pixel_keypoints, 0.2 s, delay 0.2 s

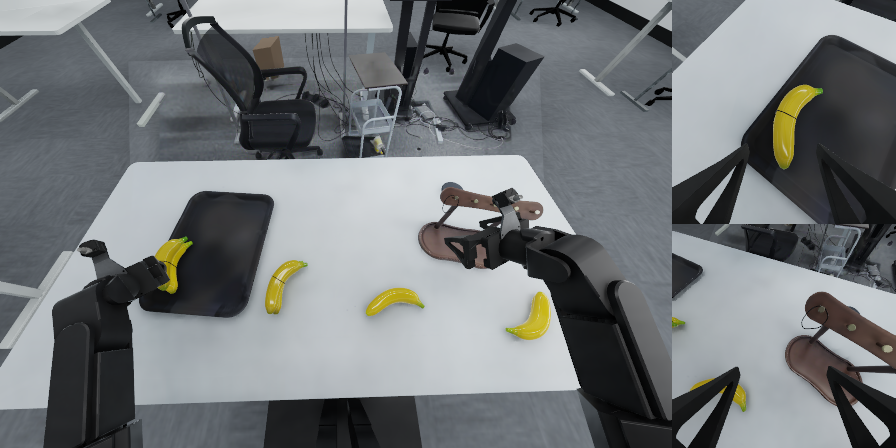R 293 21 476, -30 -19 93, 90 -36 22, 99. L -459 121 513, -33 -7 94, 85 -45 27, 76. Base. Camera 626, 0 -51 -86

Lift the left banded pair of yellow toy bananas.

R692538500610528502649500499 L285601540336558531292590530 B500500500
